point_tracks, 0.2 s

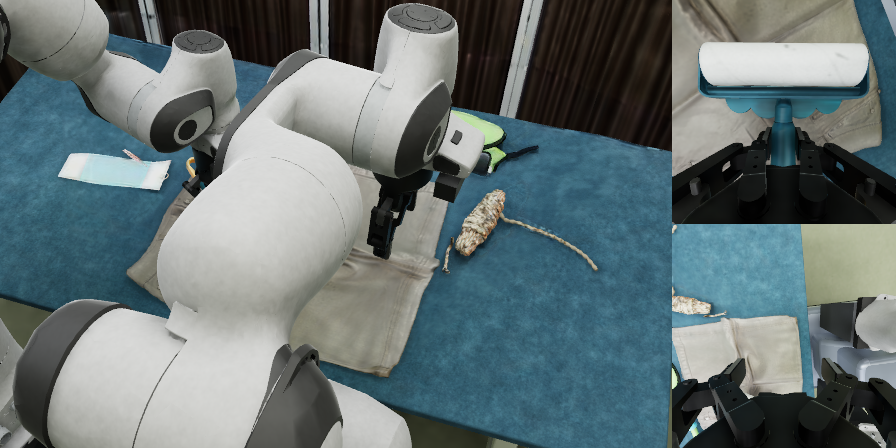R 78 6 1051, -3 65 76, -40 69 -60, 85. L -188 -37 1354, 0 66 75, -76 49 -43, 25. Camera 1131, 0 -62 -78
0: (403.0, 163.7, 0.960)
1: (408.7, 201.6, 1.083)
2: (380.0, 256.6, 1.019)
10: (216.8, 150.4, 1.264)
11: (214.0, 208.5, 1.344)
12: (235.9, 195.7, 1.364)

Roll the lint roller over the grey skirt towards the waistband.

10: (244.2, 140.4, 1.265)
11: (236.8, 191.2, 1.355)
12: (244.9, 184.8, 1.365)
